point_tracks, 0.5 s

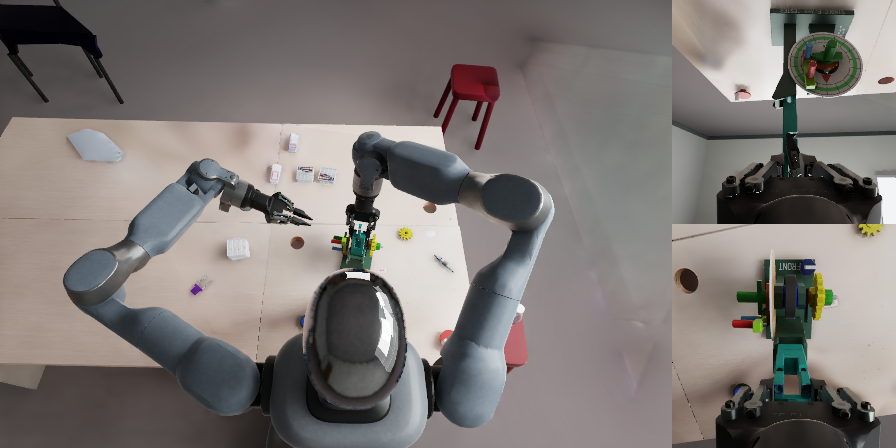R 66 42 1122, -7 71 70, 98 18 -9, 36. L -78 -7 1091, 89 37 28, 18 -84 51, 17. Camera 1247, 1 -52 -85
0: (363.5, 207.7, 1.038)
1: (349.2, 236.8, 1.125)
2: (368.2, 240.3, 1.119)
10: (268.5, 205.2, 1.057)
11: (309.9, 215.9, 1.100)
12: (307.0, 227.0, 1.081)

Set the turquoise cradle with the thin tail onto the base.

0: (363.3, 210.4, 1.050)
1: (355.1, 240.0, 1.134)
2: (361.8, 241.3, 1.133)
10: (268.4, 205.3, 1.057)
11: (309.8, 216.1, 1.100)
12: (306.9, 226.9, 1.082)
